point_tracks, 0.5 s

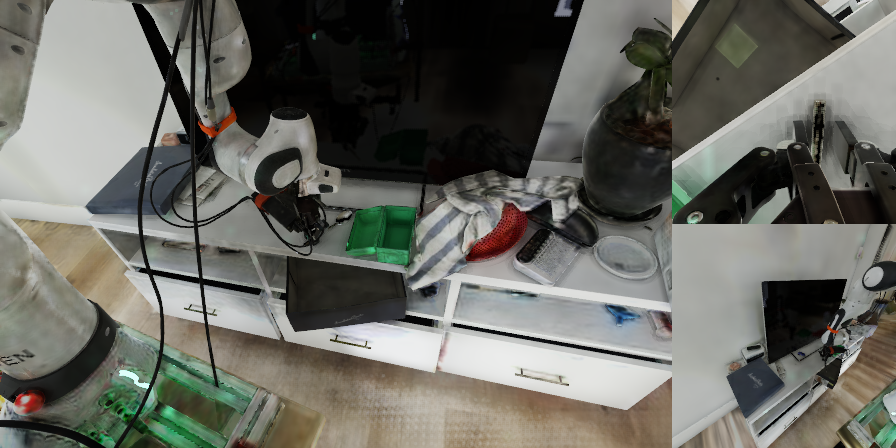R -63 34 936, 6 71 70, -64 -51 58, 26. Camera 702, -11 -69 -72
0: (305.8, 201.8, 0.852)
1: (317.0, 241.9, 0.923)
2: (306.2, 232.5, 0.949)

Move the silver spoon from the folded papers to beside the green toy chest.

0: (297.1, 162.4, 0.771)
1: (316.8, 215.5, 0.826)
2: (291.9, 195.4, 0.883)
